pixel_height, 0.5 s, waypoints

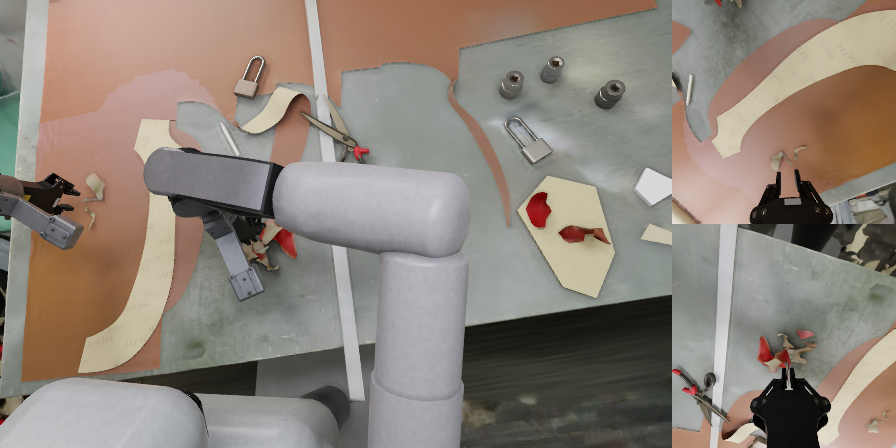R -261 780 212, 0 100 -1, -93 -1 -35, 5. L -627 763 299, 0 97 26, -54 22 -81, 24. Camera 852, -12 95 29, 99 13 0

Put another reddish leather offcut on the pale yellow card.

R277196124502542500495 L070200089500500500499
